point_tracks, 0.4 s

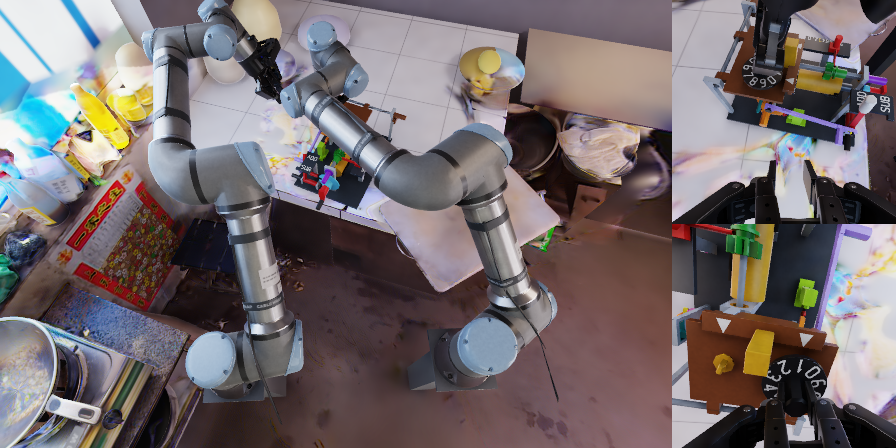R -10 -397 1197, 9 23 97, -97 -20 13, 23. L -176 -410 1163, 48 50 72, -23 87 -44, 30. Camera 1068, -2 -47 -89
0: (329.2, 82.2, 1.081)
1: (339.3, 105.3, 1.194)
2: (326.7, 103.3, 1.200)
10: (257.6, 66.4, 1.076)
11: (279.0, 102.3, 1.152)
12: (283.6, 91.2, 1.174)

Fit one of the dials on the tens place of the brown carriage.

0: (329.1, 83.9, 1.086)
1: (335.8, 106.1, 1.201)
2: (329.9, 105.2, 1.204)
10: (257.7, 66.5, 1.076)
11: (279.1, 102.3, 1.152)
12: (283.7, 91.4, 1.174)
